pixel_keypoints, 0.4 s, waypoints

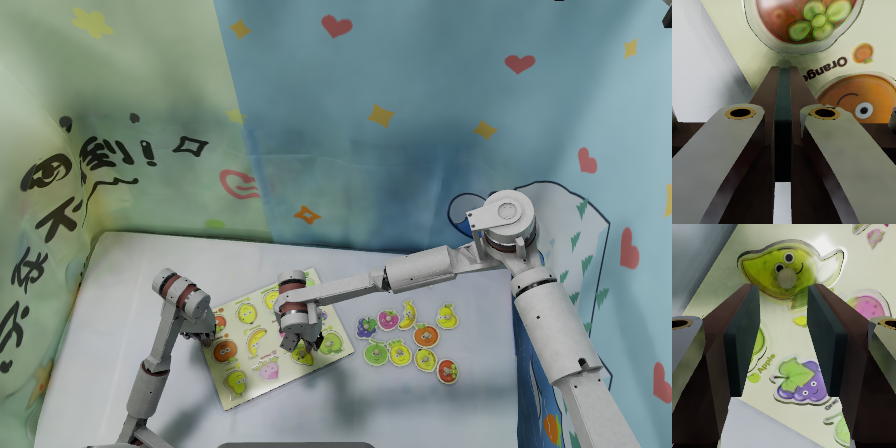R -69 250 1227, 1 50 87, -88 -40 24, 24. L -281 252 1278, 3 49 87, 100 2 -5, 0. Camera 1252, -2 -49 -87

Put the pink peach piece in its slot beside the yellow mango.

R469638491483678491461661492 L358645500376673500367673500
